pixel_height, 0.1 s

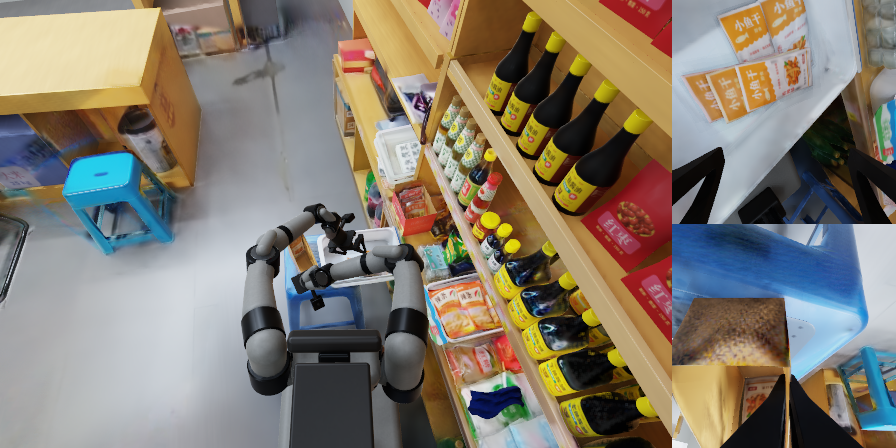R -142 1238 582, -22 87 43, -89 0 -46, 2. L 46 1147 652, 55 83 -12, 78 -56 -27, 87. Camera 1306, -2 83 56, 100 2 0

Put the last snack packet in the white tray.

R305280068500500500498 L354252159500500500498
